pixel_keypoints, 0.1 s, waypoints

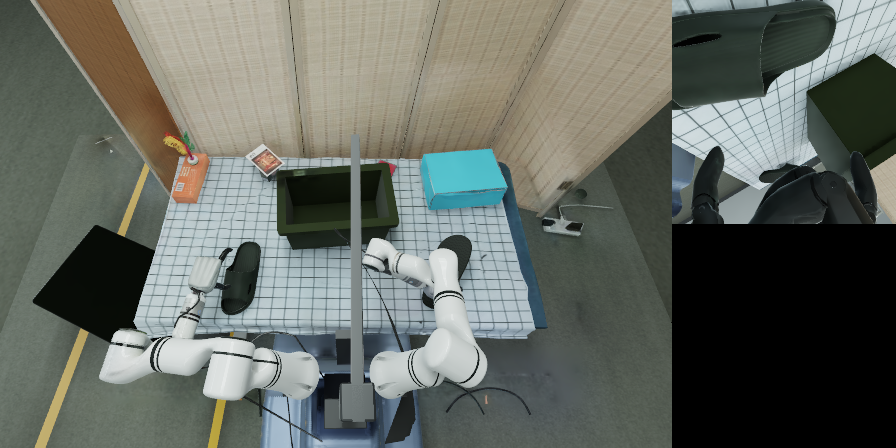R 349 209 1240, 27 -10 96, 92 30 -23, 95, tips -30 72 138, -37 152 143, -34 80 86, -46 80 70, -60 81 55. L -347 144 1198, 69 1 72, 5 -100 -3, 102, tips 38 66 139, 46 158 140, 45 79 82, 56 80 65, 68 77 50. Camera 1277, -1 -46 -89

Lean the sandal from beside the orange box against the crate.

R602614503585586503621607501t500500500i500500500
